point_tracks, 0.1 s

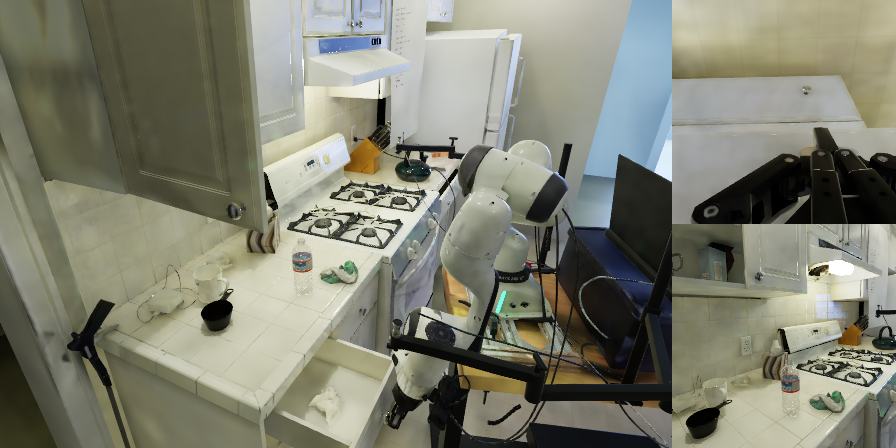R 148 518 1044, -23 82 53, -46 38 -80, 0. Camera 780, 0 -90 -43
0: (407.8, 395.9, 0.981)
1: (394.2, 420.3, 1.052)
2: (391.5, 426.5, 1.036)

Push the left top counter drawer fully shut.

0: (378.8, 387.9, 1.003)
1: (365.5, 411.3, 1.076)
2: (362.5, 417.1, 1.060)
